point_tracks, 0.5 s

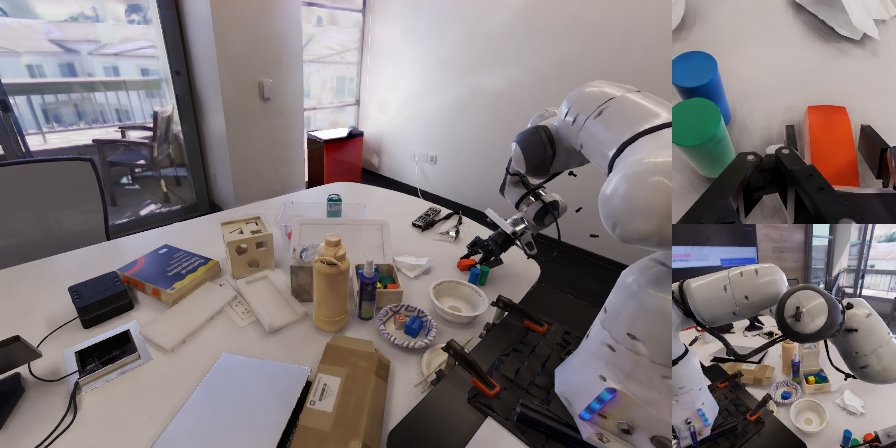R 445 136 1111, -78 60 20, -17 -50 85, 50. Camera 655, 2 -88 -47
0: (497.9, 243.5, 1.088)
1: (472.4, 270.5, 1.081)
2: (461.9, 258.0, 1.141)

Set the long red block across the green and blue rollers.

0: (497.7, 243.2, 1.087)
1: (468.8, 266.2, 1.099)
2: (464.9, 261.5, 1.122)
